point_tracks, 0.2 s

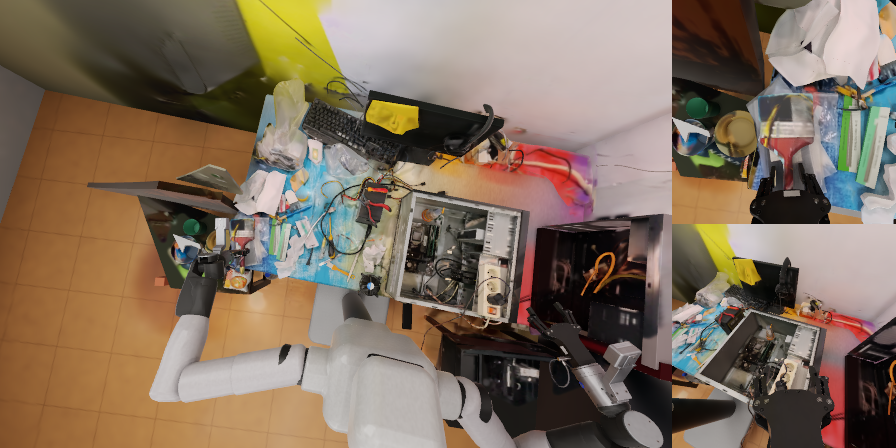R 581 239 680, -15 -74 65, 99 -17 3, 70. L -413 116 1062, -1 -7 100, 100 -5 1, 42. Camera 1111, 0 -10 -100
0: (579.6, 357.5, 0.601)
1: (529.5, 313.0, 0.679)
2: (560.7, 307.1, 0.681)
10: (229.0, 256.2, 0.942)
11: (247.8, 250.3, 1.062)
12: (233.6, 251.0, 1.061)

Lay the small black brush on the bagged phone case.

10: (229.5, 255.2, 0.907)
11: (246.6, 249.1, 1.027)
12: (236.4, 249.7, 1.026)
